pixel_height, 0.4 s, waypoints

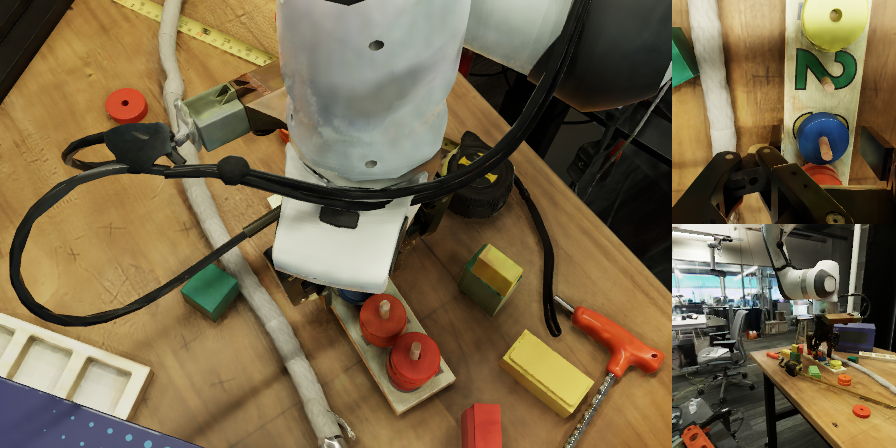R 27 534 234, 1 100 0, 86 -1 51, 56. Camera 560, 2 88 47, 100 -2 0

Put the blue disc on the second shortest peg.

R356278027499500500496
